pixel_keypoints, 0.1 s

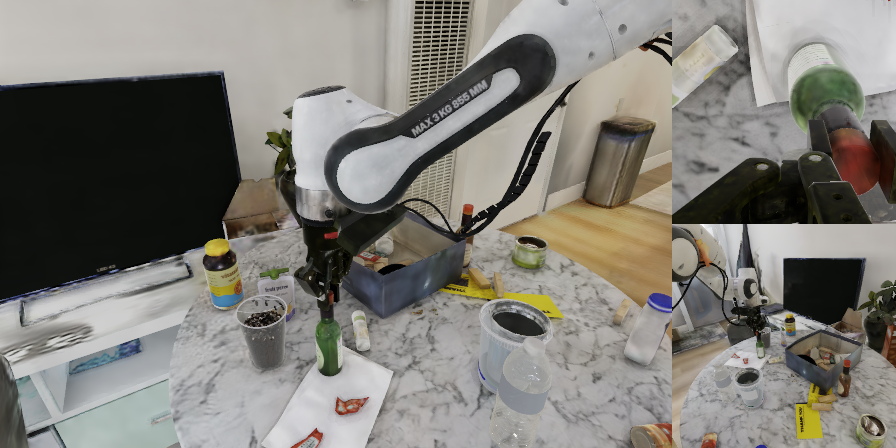R -13 130 674, 2 90 44, -60 37 -71, 25. Camera 584, -2 -90 -44

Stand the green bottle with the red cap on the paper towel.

R492529495498614483492623509
